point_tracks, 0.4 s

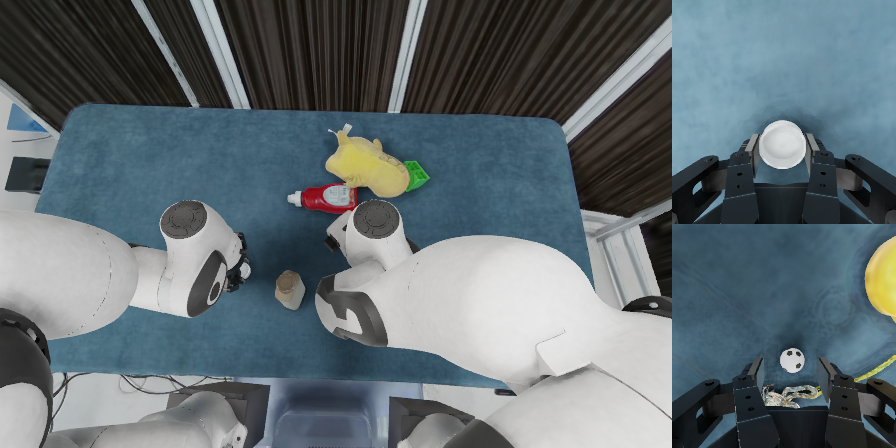R 65 113 841, 2 37 93, 72 -65 25, 46. L -224 108 853, 2 35 93, 11 -93 35, 38. Camera 863, -1 -36 -93
0: (367.1, 257.8, 0.730)
1: (353.7, 282.1, 0.833)
2: (373.6, 262.8, 0.849)
10: (225.6, 256.0, 0.741)
11: (243.5, 258.1, 0.863)
12: (238.6, 281.8, 0.843)

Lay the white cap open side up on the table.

0: (366.3, 258.4, 0.743)
1: (353.0, 282.0, 0.846)
2: (372.7, 262.9, 0.862)
10: (226.9, 256.5, 0.749)
11: (242.9, 266.0, 0.865)
12: (241.3, 274.2, 0.858)
